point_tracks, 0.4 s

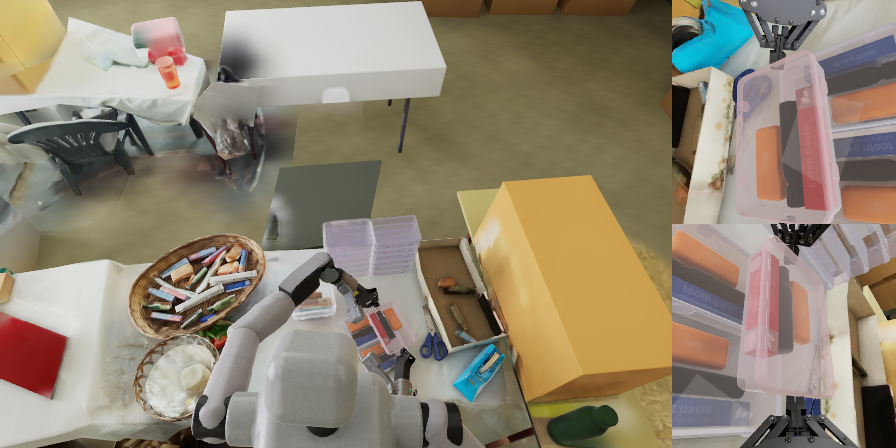R 222 417 1328, 19 -43 88, 63 -64 -45, 0. L 143 284 1415, 66 54 53, -74 61 30, 0. Camera 1419, -1 -56 -83
0: (401.8, 379.2, 1.222)
1: (401.5, 352.7, 1.332)
2: (405.8, 349.7, 1.323)
10: (355.2, 289.7, 1.352)
11: (374.7, 306.8, 1.418)
12: (379.1, 303.7, 1.412)

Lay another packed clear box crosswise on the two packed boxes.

0: (401.0, 377.3, 1.221)
1: (400.8, 350.3, 1.331)
2: (405.1, 347.4, 1.321)
10: (359.1, 291.7, 1.346)
11: (378.8, 309.5, 1.410)
12: (383.2, 306.5, 1.403)
